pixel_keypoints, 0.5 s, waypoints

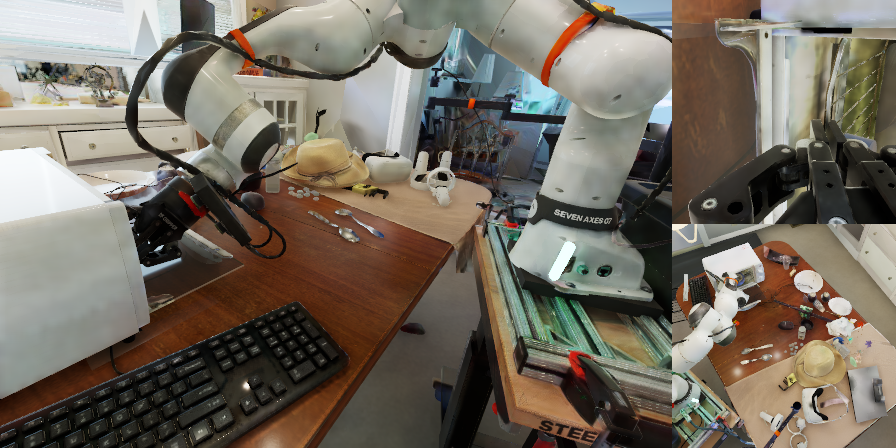R -331 67 477, -58 72 -37, -29 -61 -74, 7. Camera 356, 8 -91 -42

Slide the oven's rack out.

R374469577324552578315543591
